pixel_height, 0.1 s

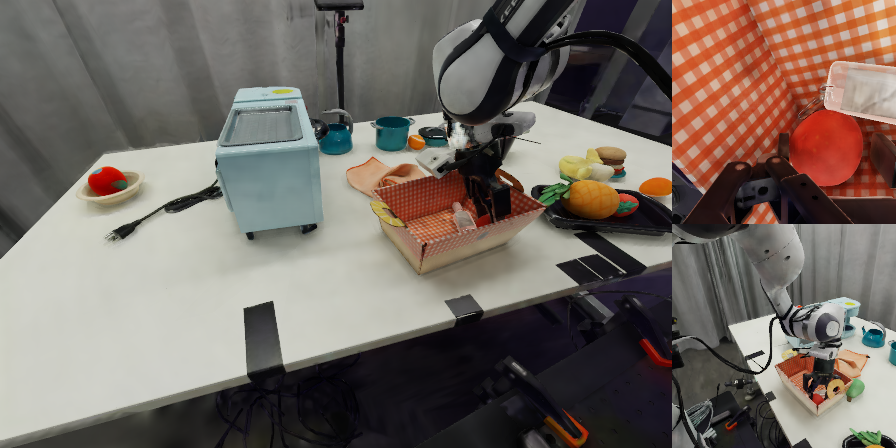R 299 355 431, 32 90 -28, 4 29 96, 62. Camera 393, -2 63 78, 100 4 0

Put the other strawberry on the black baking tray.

R491224036502500502496
